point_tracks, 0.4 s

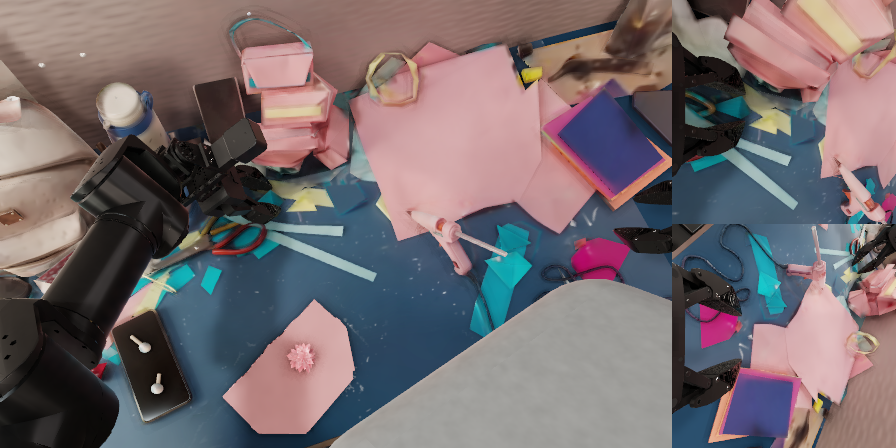R 452 -13 829, -45 -3 89, 62 -73 29, 65. L -113 -45 942, 50 10 86, 38 87 -32, 40. Camera 873, 0 -36 -93
0: (711.0, 217.1, 0.722)
1: (614.7, 235.7, 0.816)
2: (640.0, 195.8, 0.841)
10: (225.5, 187.8, 0.839)
11: (277.6, 213.2, 0.933)
12: (265.9, 184.2, 0.952)

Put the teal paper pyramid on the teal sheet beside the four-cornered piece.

0: (711.0, 217.2, 0.722)
1: (614.6, 235.9, 0.816)
2: (640.1, 195.6, 0.841)
10: (225.5, 189.0, 0.840)
11: (276.7, 213.1, 0.935)
12: (265.8, 186.6, 0.953)
